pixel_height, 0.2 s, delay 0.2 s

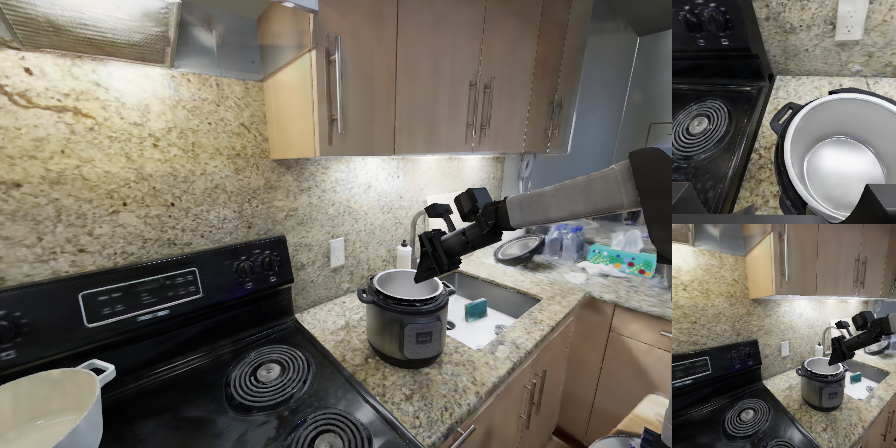R 204 291 610, -67 55 50, 68 17 71, 45. Camera 515, -1 24 97, 100 3 0

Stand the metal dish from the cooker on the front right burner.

R418283206497491505499
